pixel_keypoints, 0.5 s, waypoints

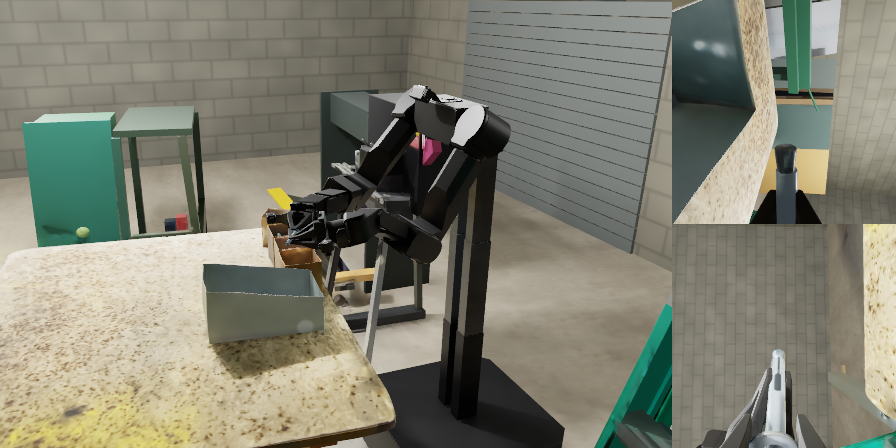R -109 21 1618, -19 35 -92, 1 93 36, 21. L -108 39 1572, -98 18 7, -19 -93 -33, 8. Camera 817, 0 -94 -34

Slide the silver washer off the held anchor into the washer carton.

R472485514462502517461512512 L504510502457518503459529501
